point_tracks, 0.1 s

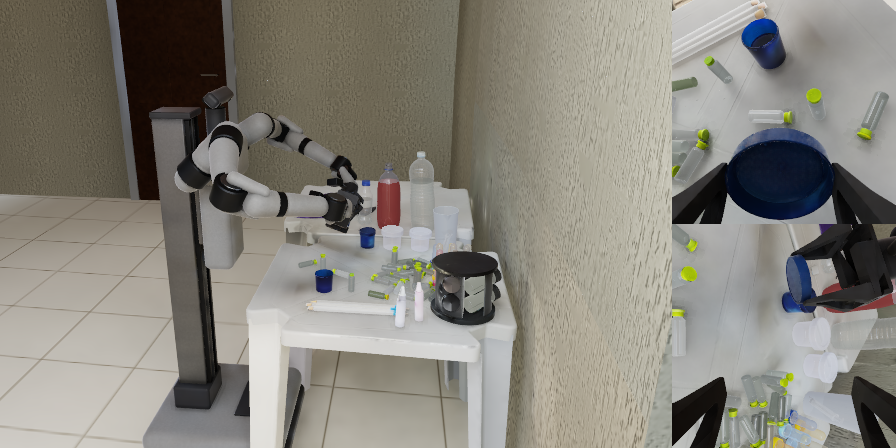R 26 -26 1826, 7 22 97, 36 -92 18, 75. L 19 -17 2012, -24 85 -48, -83 7 55, 59. Camera 832, 0 -94 -34
0: (341.8, 206.0, 1.709)
1: (338.7, 229.9, 1.818)
2: (349.9, 201.7, 1.834)
10: (349.6, 189.8, 2.069)
11: (331.9, 219.7, 2.033)
12: (351.5, 217.9, 1.990)

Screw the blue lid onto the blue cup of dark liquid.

0: (340.8, 209.5, 1.718)
1: (338.4, 230.5, 1.832)
2: (345.8, 199.9, 1.843)
10: (349.2, 190.6, 2.073)
11: (331.3, 217.3, 2.018)
12: (350.2, 214.6, 1.981)
